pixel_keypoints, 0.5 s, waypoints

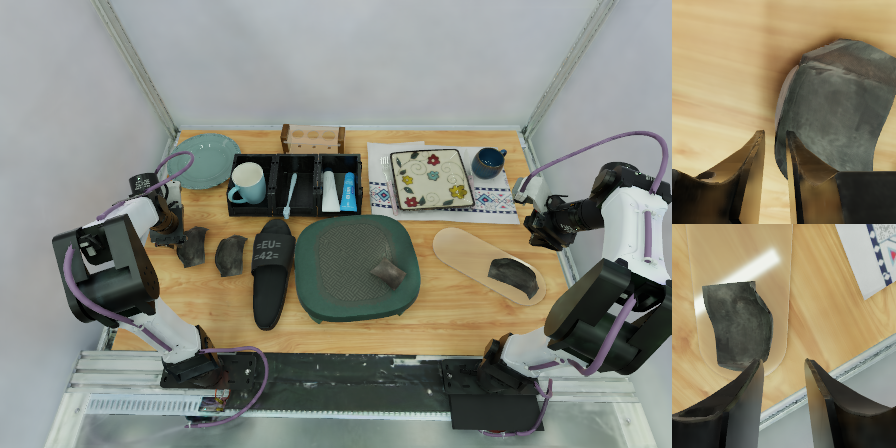R 440 24 783, -32 15 94, 50 -81 30, 27. L -417 47 930, -17 17 97, 98 -8 19, 16. Camera 856, -1 -51 -86

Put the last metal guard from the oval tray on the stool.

R730530597686553588691532584 L328513480352525483332527481
